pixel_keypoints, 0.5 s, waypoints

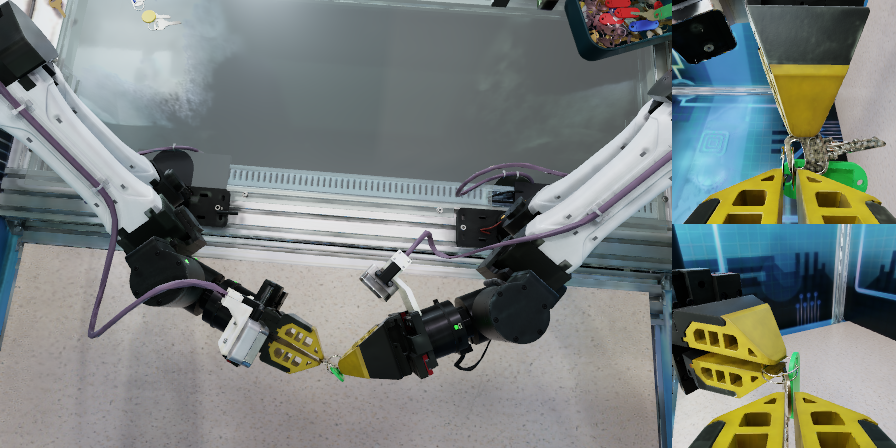R -26 153 500, 87 47 -12, -49 86 -15, 2. L 15 161 488, -94 33 -6, 0 19 98, 5. Camera 752, 0 -20 -98

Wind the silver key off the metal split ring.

R408604513486699509475715511 L597643515514732501514736512
